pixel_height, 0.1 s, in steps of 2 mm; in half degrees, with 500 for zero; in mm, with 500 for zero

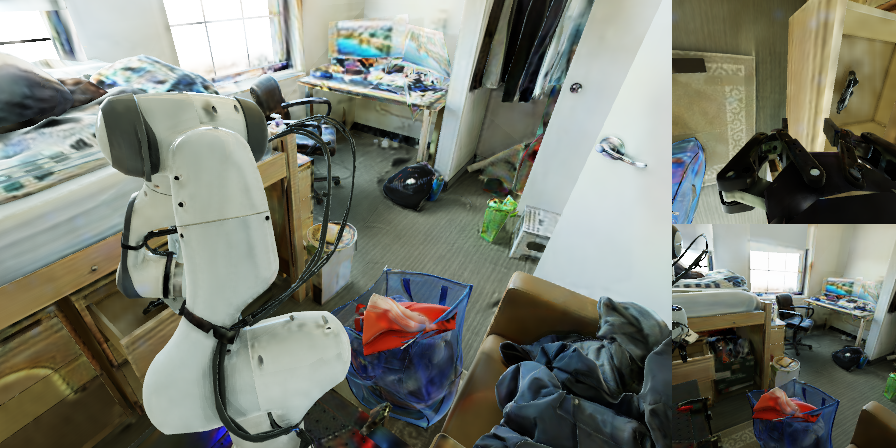R -422 769 684, -28 94 20, -76 -34 55, 53. Camera 1526, 0 59 81, 100 0 0

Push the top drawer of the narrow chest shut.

R197310354498500496501
